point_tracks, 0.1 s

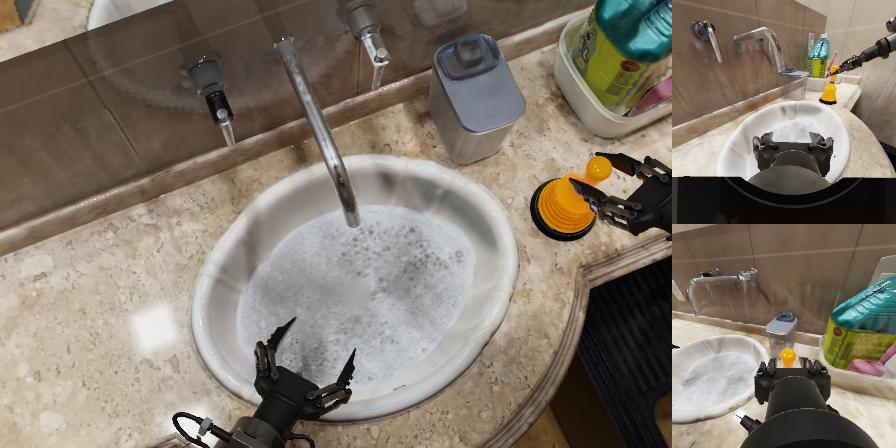R 334 -71 1091, -58 -44 69, 73 -65 20, 53. L -16 148 1092, 41 -61 68, 89 45 -13, 89. Camera 1178, 0 -29 -96
0: (666.5, 208.9, 1.009)
1: (570.3, 187.6, 1.084)
2: (607.5, 152.2, 1.099)
10: (282.8, 405.4, 1.011)
11: (360.5, 355.5, 1.085)
12: (287.5, 317.2, 1.100)

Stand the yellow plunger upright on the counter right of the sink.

0: (682.7, 215.2, 0.990)
1: (574.1, 202.2, 1.062)
2: (630.5, 148.2, 1.083)
10: (282.8, 405.3, 1.011)
11: (360.8, 355.6, 1.085)
12: (287.5, 317.1, 1.100)
